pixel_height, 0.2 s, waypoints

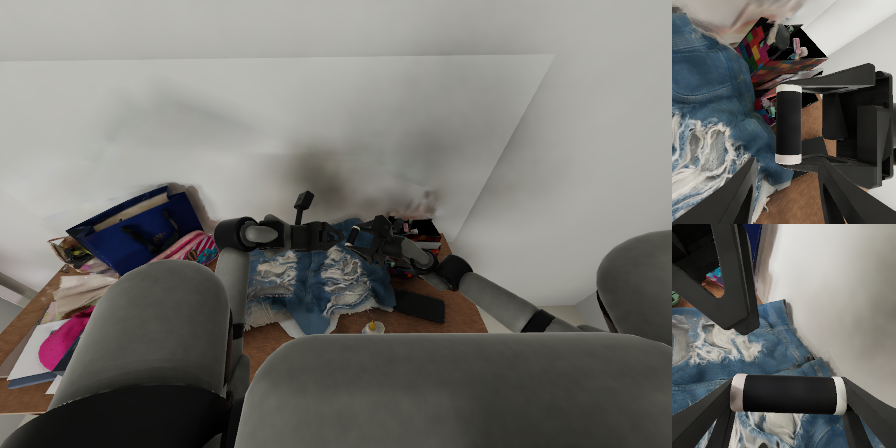R 46 488 419, -88 19 43, 37 -29 88, 62. L -4 465 398, 79 48 39, 61 -65 -45, 38. Base. Camera 679, 0 72 69, 100 1 0

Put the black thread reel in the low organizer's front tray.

R358236193495506498459 L323240210497494505502 B500500500
